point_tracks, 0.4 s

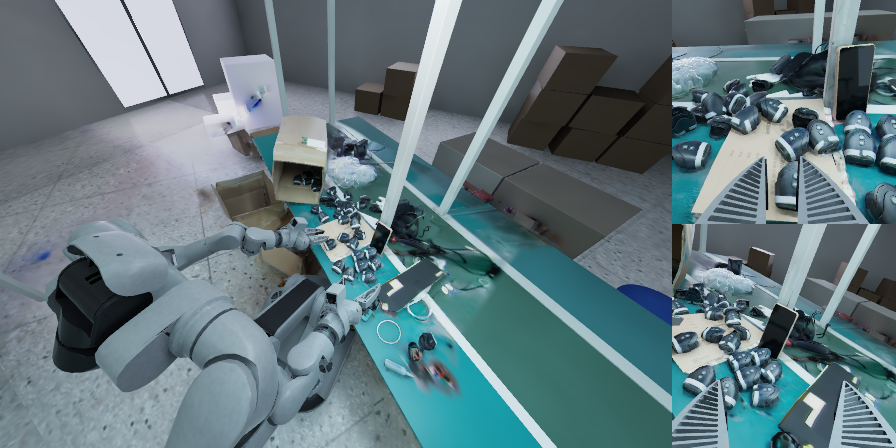R 84 204 748, 45 -31 84, 89 5 -46, 119. L -56 51 1002, 70 -2 71, 56 65 -52, 32. Camera 871, 1 -68 -73
0: (346.0, 305.3, 0.647)
1: (342.2, 280.1, 0.780)
2: (380.1, 287.2, 0.716)
10: (302.9, 236.8, 0.916)
11: (327.0, 239.0, 0.988)
12: (321.0, 231.4, 1.015)

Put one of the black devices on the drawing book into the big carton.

10: (300.2, 239.7, 0.913)
11: (326.9, 244.1, 0.975)
12: (317.1, 230.9, 1.020)
